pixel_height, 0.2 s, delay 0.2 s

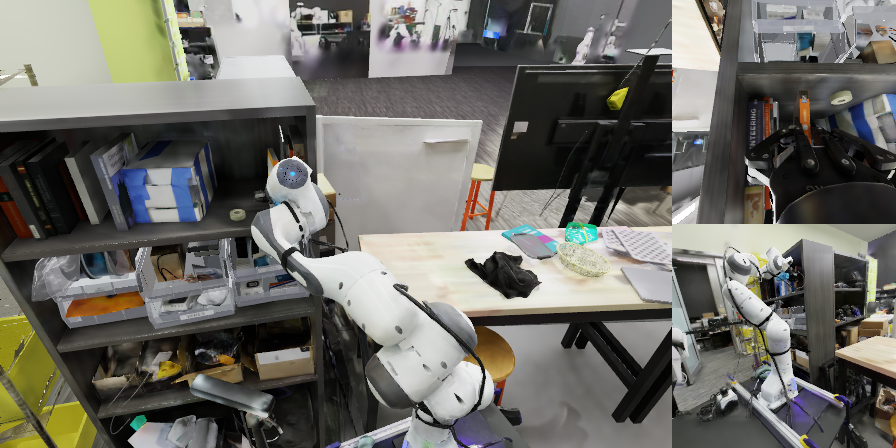R -183 541 992, -26 60 76, -96 -8 -26, 16. Camera 1129, 0 54 84, 100 0 0

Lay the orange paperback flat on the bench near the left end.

R290221598502492503485
